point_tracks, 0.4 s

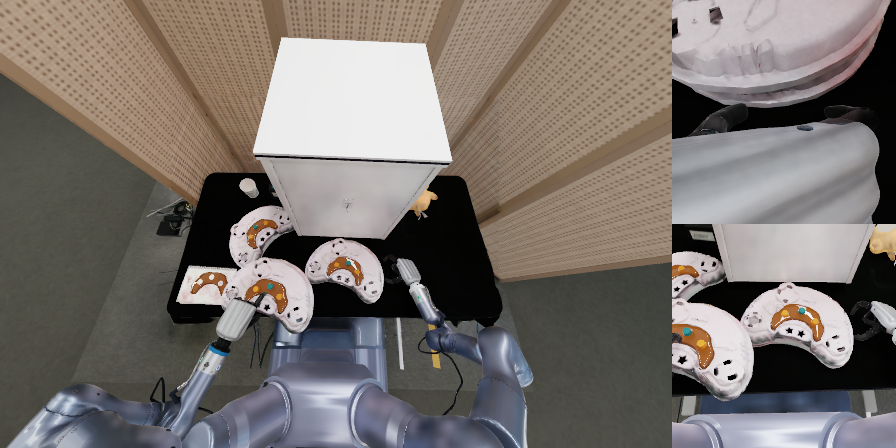R 219 202 870, -71 23 66, 3 -94 35, 74, tips 3 89 127, -6 149 141, -14 88 86, -30 82 72, -47 87 66. L -261 283 688, 32 11 94, 25 -97 3, 67, tips -14 97 127, -8 150 141, 8 84 88, 24 83 75, 41 91 65. Camera 901, 2 -37 -93
0: (412.7, 267.9, 0.791)
1: (386.9, 281.4, 0.854)
2: (385.5, 259.5, 0.887)
3: (0.003, 0.089, 0.127)
4: (-0.006, 0.149, 0.141)
5: (-0.014, 0.088, 0.086)
6: (-0.030, 0.082, 0.072)
7: (-0.047, 0.087, 0.066)
10: (232.5, 317.5, 0.575)
11: (263.8, 293.8, 0.689)
12: (257.2, 318.4, 0.686)
13: (-0.014, 0.097, 0.127)
14: (-0.008, 0.150, 0.141)
15: (0.008, 0.084, 0.088)
16: (0.024, 0.083, 0.075)
17: (0.041, 0.091, 0.065)

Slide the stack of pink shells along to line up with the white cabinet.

0: (409.9, 265.3, 0.807)
1: (385.2, 282.1, 0.855)
2: (381.3, 259.6, 0.893)
3: (0.003, 0.089, 0.126)
7: (-0.047, 0.087, 0.067)
10: (232.4, 317.6, 0.575)
11: (262.1, 300.0, 0.689)
12: (258.8, 312.2, 0.687)
13: (-0.014, 0.096, 0.128)
